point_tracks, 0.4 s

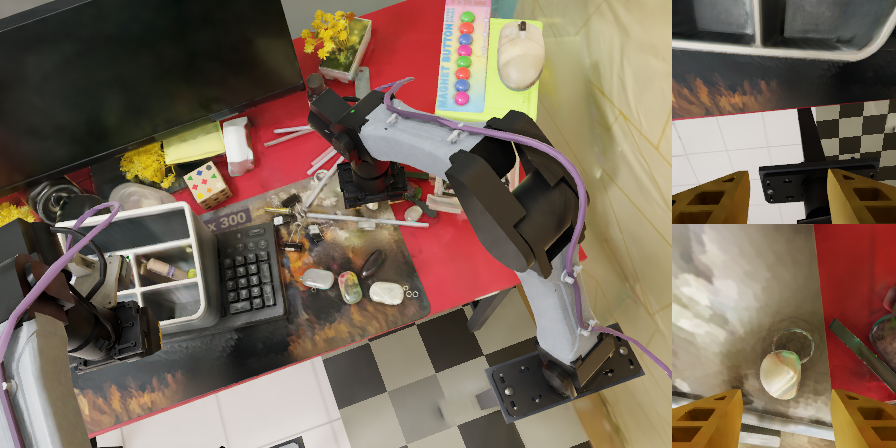R 64 -42 914, 10 35 93, 99 -15 -5, 42. L -259 154 690, 11 36 92, 97 -26 -2, 36. Camera 865, -11 -35 -93
0: (370.9, 166.9, 0.803)
1: (355.7, 201.8, 0.916)
2: (392.1, 196.0, 0.913)
10: (79.5, 327.6, 0.579)
11: (152.6, 339.8, 0.689)
12: (110.3, 351.0, 0.690)

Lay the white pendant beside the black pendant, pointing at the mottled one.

0: (369.4, 164.8, 0.802)
1: (353.7, 199.3, 0.915)
2: (390.1, 194.5, 0.912)
10: (79.5, 327.7, 0.579)
11: (152.9, 339.9, 0.689)
12: (110.0, 351.2, 0.690)
